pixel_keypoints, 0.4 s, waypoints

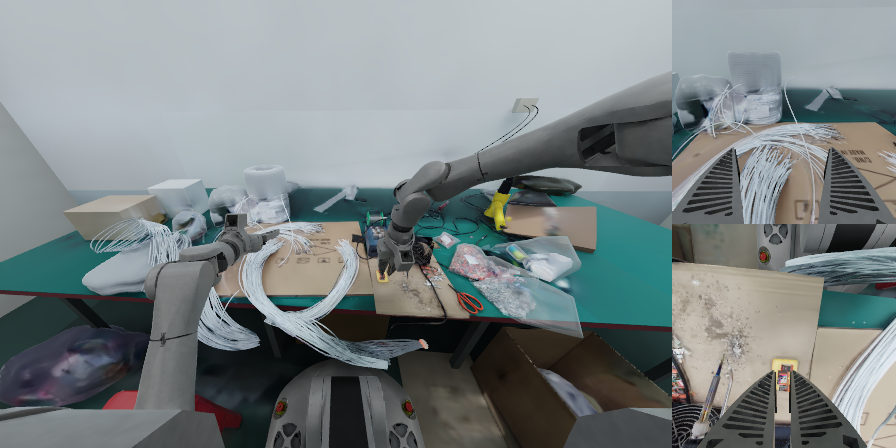R 185 179 701, -1 72 69, -100 2 -4, 18. L -290 31 733, 0 -17 99, 100 -1 0, 118. Base. Camera 573, -1 -86 -50

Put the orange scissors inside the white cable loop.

R581553403576582420563585411 L412523500444512500409512500 B500500500
